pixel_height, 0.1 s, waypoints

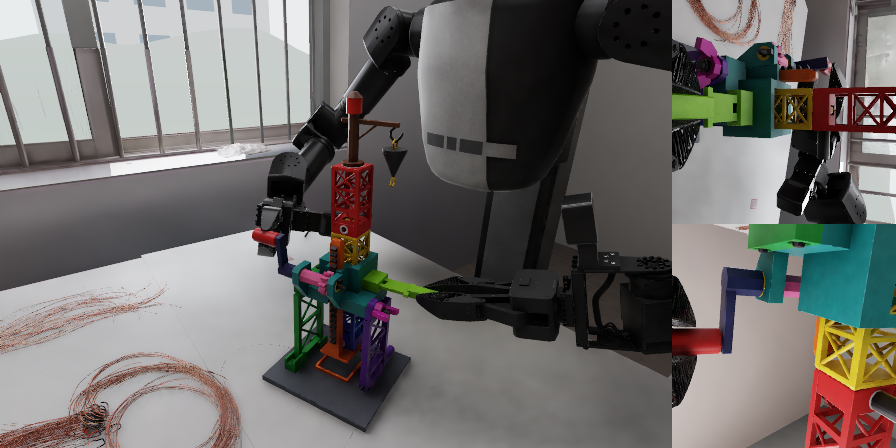R -106 242 544, 2 -22 -98, 14 -97 22, 20. L 130 301 477, -83 24 50, 52 0 86, 18. Camera 479, 0 38 93, 100 -1 0

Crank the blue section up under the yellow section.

R265237237501502500486 L425297176500501500486
